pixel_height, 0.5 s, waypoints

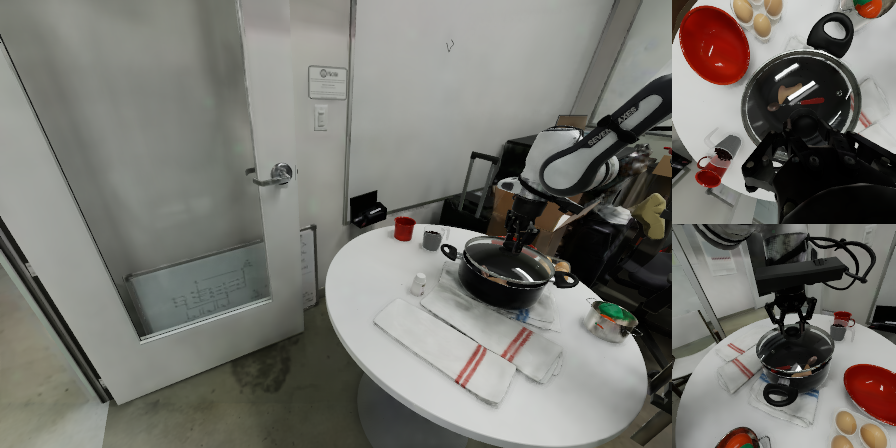R 549 432 697, 0 100 0, -9 0 -100, 46. Camera 605, 1 47 88, 100 -3 0

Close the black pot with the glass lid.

R511246173499500500460
